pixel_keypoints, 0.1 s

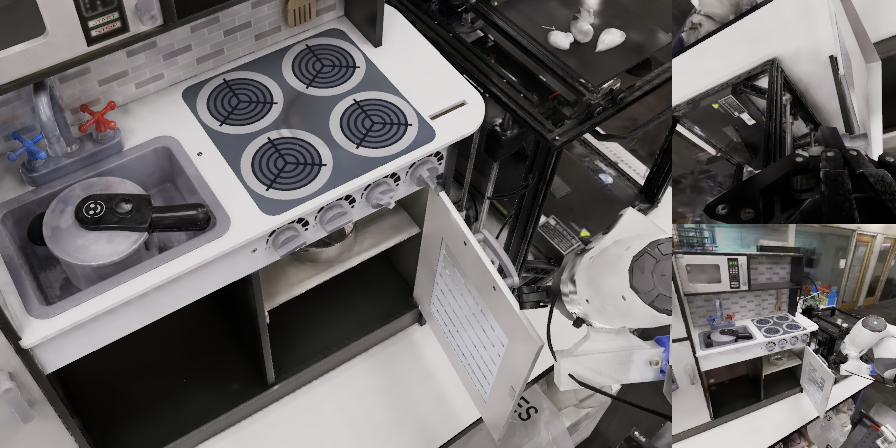R 272 92 1059, -6 14 99, -99 9 -8, 0. Camera 1344, 0 -59 -81

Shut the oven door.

R740597521716605519702607519
